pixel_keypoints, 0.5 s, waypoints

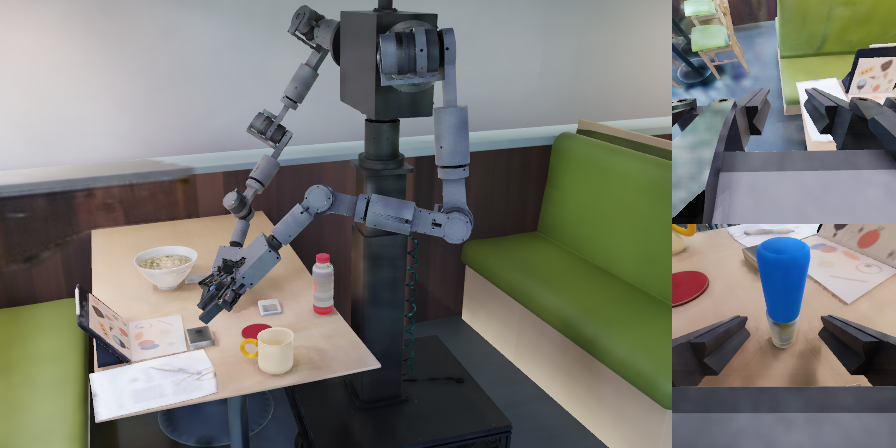R -375 254 1970, -21 83 -52, -97 -10 23, 73. L -282 188 1373, -71 70 7, -26 -35 90, 39. Base. Camera 934, 0 -94 -34

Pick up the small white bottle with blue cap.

R392572500383622504378621495 L409572500370619502372640498 B500500500
